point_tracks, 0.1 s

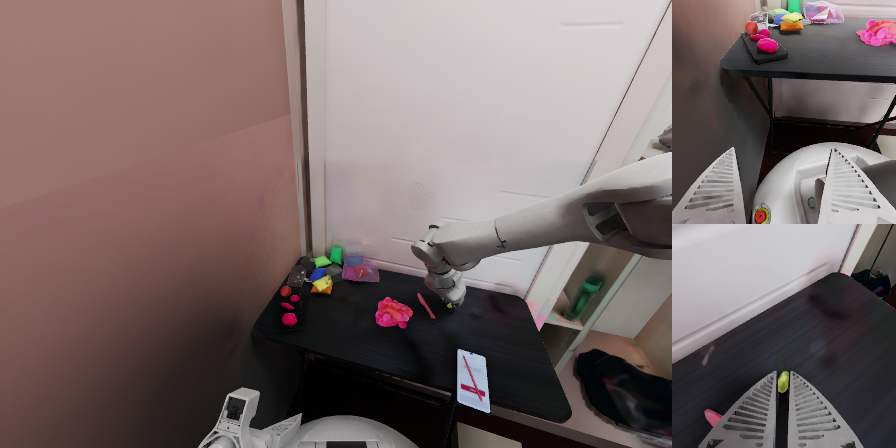R 353 242 828, 40 60 69, 60 40 -69, 14. L -145 421 603, 14 26 95, 98 10 -18, 119. Base. Camera 645, 0 -86 -50
0: (447.1, 285.8, 0.745)
1: (446.9, 299.8, 0.839)
2: (456.7, 306.5, 0.816)
10: (246.1, 440.0, 0.488)
11: (300.8, 420.5, 0.591)
12: (242.3, 406.3, 0.615)
base: (0.000, 0.000, 0.000)

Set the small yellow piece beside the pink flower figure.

0: (447.0, 285.9, 0.743)
1: (447.2, 300.4, 0.836)
2: (456.0, 306.3, 0.816)
10: (246.1, 439.9, 0.489)
11: (300.8, 420.5, 0.591)
12: (242.3, 406.3, 0.615)
